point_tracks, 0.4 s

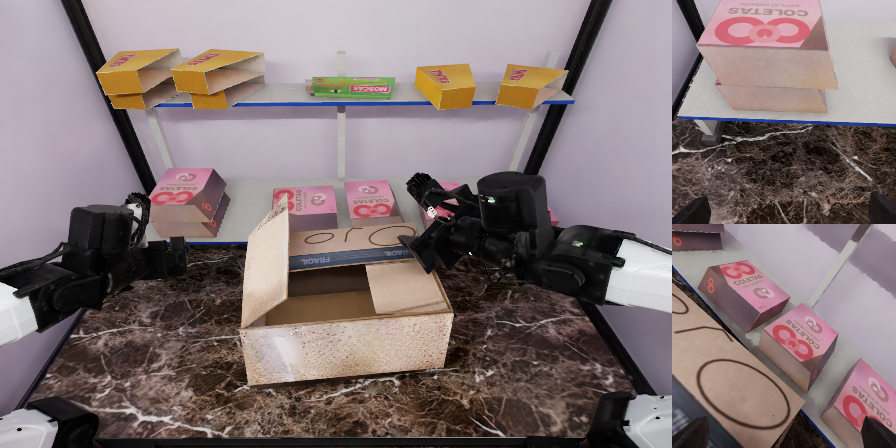R 149 -5 609, -47 -23 85, 69 -69 20, 91. L -334 51 674, -1 -14 99, 100 -6 0, 91. Camera 653, -1 -76 -65
0: (479.0, 239.5, 0.507)
1: (401.2, 243.6, 0.599)
2: (442.6, 199.1, 0.620)
10: (123.9, 266.8, 0.555)
11: (190.0, 248.9, 0.674)
12: (132.0, 252.3, 0.674)

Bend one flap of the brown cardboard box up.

0: (454.3, 231.2, 0.490)
1: (374.0, 242.5, 0.571)
2: (406.7, 185.9, 0.589)
